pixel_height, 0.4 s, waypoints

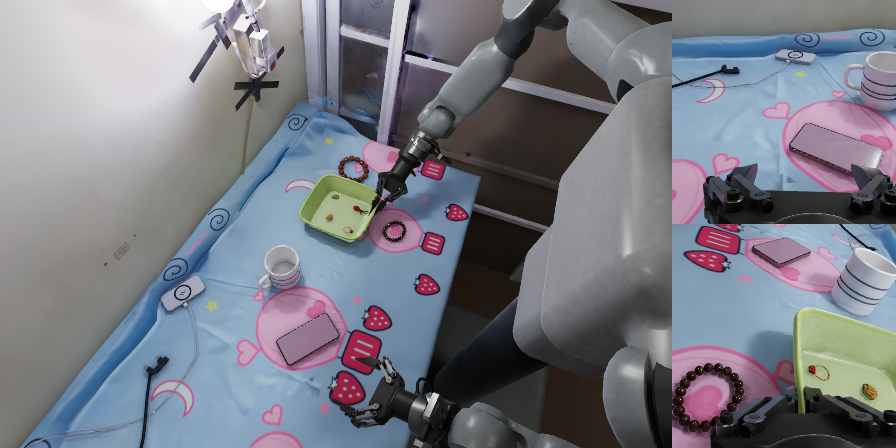R 102 941 612, -55 57 -61, -84 -35 42, 8. L 26 851 161, -71 57 42, 51 0 86, 89. Camera 979, 0 85 52, 100 -1 0

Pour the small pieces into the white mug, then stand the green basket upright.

R373208070501500500492
